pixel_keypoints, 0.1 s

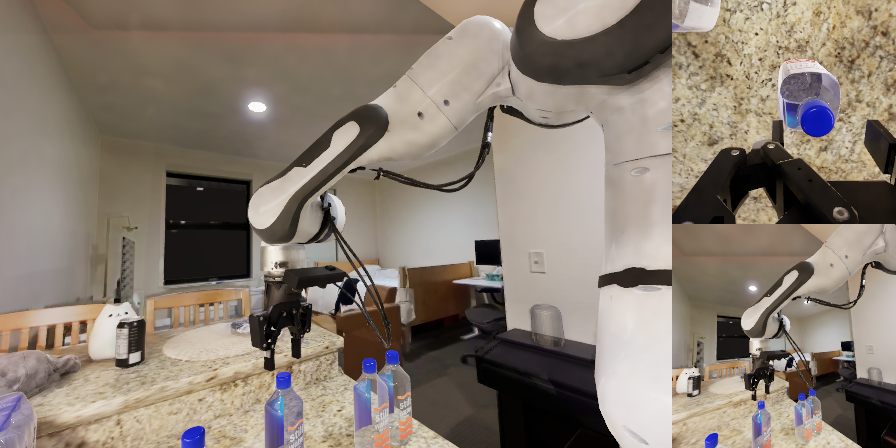R -101 262 522, 3 100 -9, -61 -5 -79, 63. Camera 421, -3 -100 9

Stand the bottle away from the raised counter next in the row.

R447625497462708494432731502
